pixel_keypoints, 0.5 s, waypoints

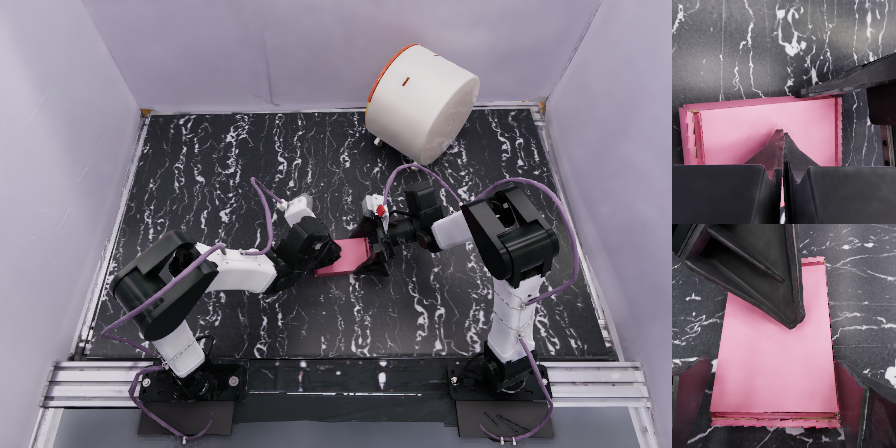R 45 65 1046, -96 24 17, -8 -78 62, 90. L -2 51 1042, 37 -33 87, 82 -33 -47, 0. Camera 966, -1 -51 -86

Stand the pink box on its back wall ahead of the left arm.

R570523500521567504517516496 L478565500
